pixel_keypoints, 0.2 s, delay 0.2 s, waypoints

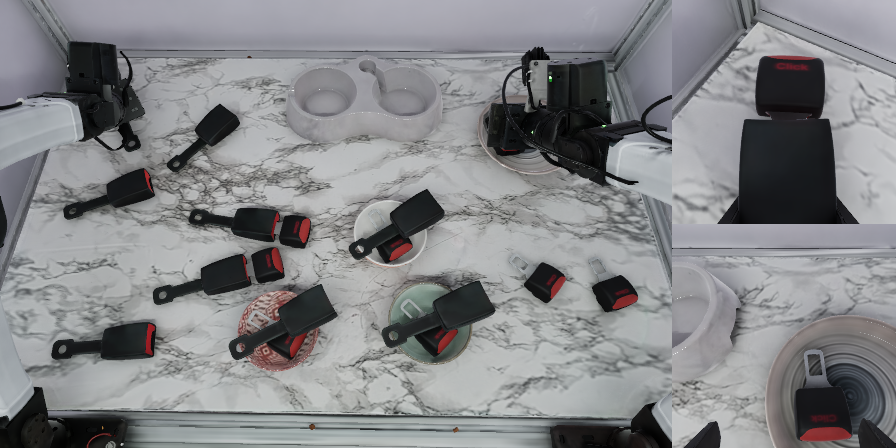R 293 -176 766, -11 -36 93, 99 -5 10, 79. L -419 -225 862, -32 -30 90, 88 -44 17, 48. Camera 720, -1 -44 -90

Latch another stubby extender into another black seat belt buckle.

R723373532656365534714356528 L272340519285332513272340520
